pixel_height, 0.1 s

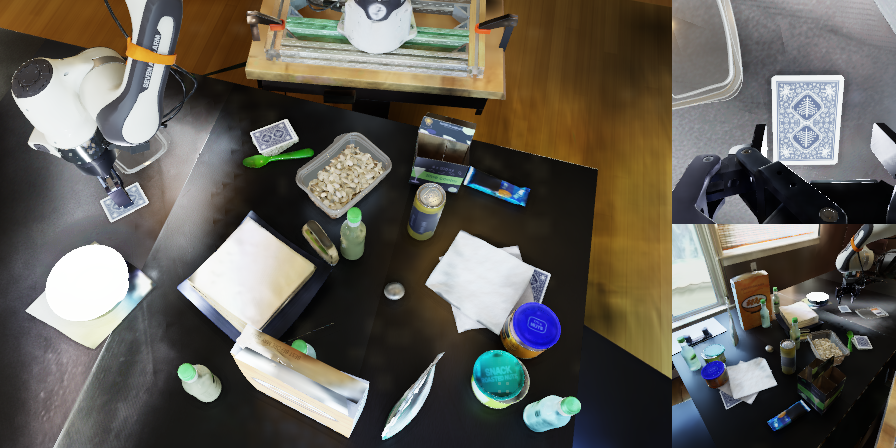R -451 950 553, 2 100 1, 54 0 -84, 79. Camera 1001, 0 89 45, 100 0 0

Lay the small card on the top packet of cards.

R123201011498499502499
